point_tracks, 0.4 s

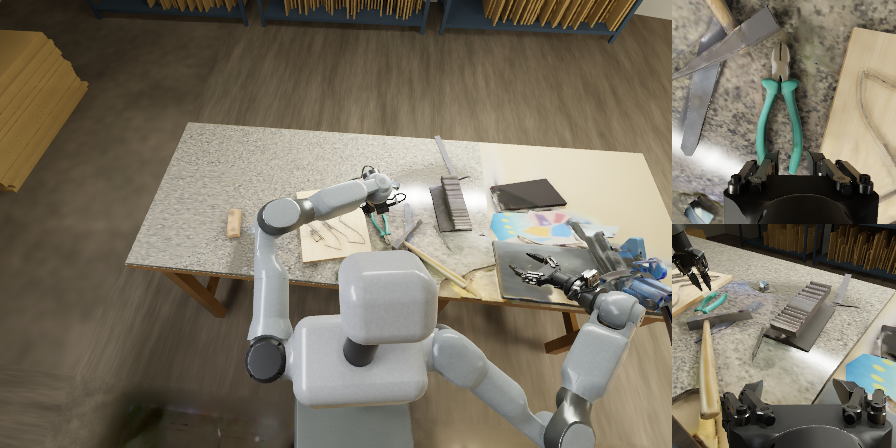R 614 123 1164, -42 -33 85, 85 -48 23, 80. L 152 -33 1382, 10 31 95, -93 36 -1, 33. Camera 1234, -2 -50 -87
0: (553.8, 277.1, 1.062)
1: (508.8, 268.3, 1.152)
2: (530.5, 253.1, 1.175)
10: (374.4, 204.7, 1.268)
11: (368.1, 218.0, 1.382)
12: (380.5, 213.2, 1.382)

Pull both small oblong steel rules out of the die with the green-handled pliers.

0: (531.8, 268.7, 1.057)
1: (493.0, 260.1, 1.154)
2: (504.4, 247.9, 1.162)
10: (373.0, 208.9, 1.297)
11: (367.6, 221.4, 1.410)
12: (378.6, 217.2, 1.411)
